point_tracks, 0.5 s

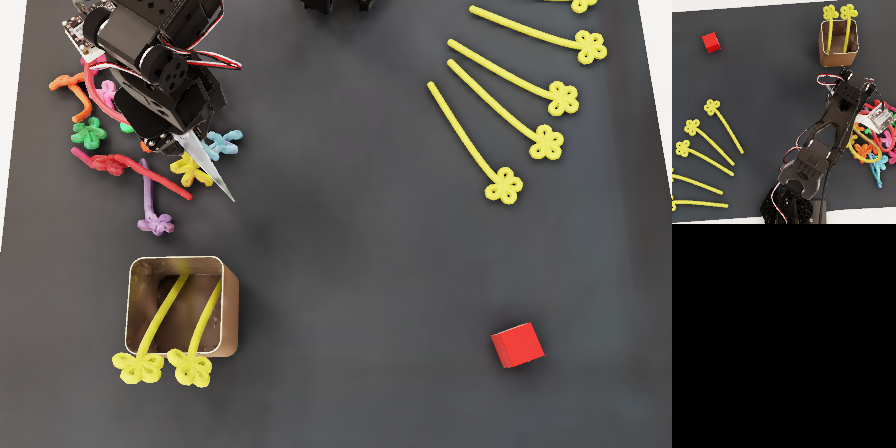R -133 -71 530, -1 24 97, 80 -58 15, 16. Camera 561, 0 -24 -97
0: (139.9, 77.0, 0.414)
1: (164.9, 153.6, 0.528)
2: (199.5, 130.4, 0.533)

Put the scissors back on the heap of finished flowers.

0: (86.1, 66.9, 0.423)
1: (132.3, 137.7, 0.539)
2: (151.2, 124.8, 0.541)
